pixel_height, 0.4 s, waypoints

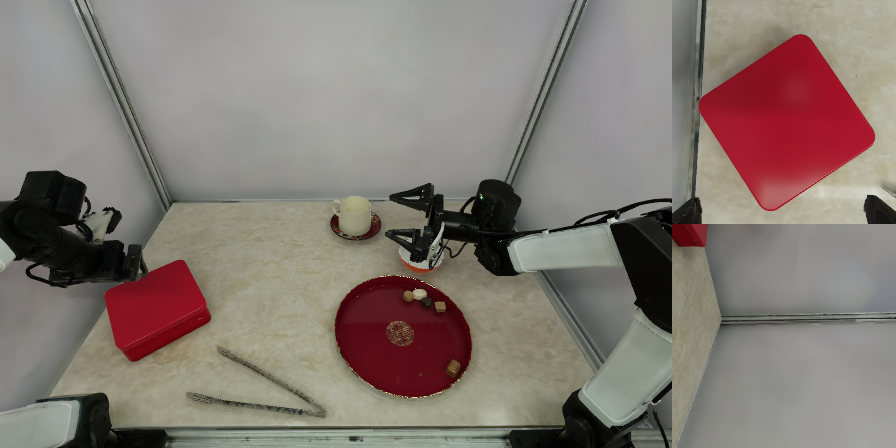R 117 414 516, -97 0 25, 0 -100 0, 90. L -419 462 409, -3 89 46, 100 0 8, 90. Camera 666, 0 64 77, 100 1 0

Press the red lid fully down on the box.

R394217252500500500501 L111284201498499500501
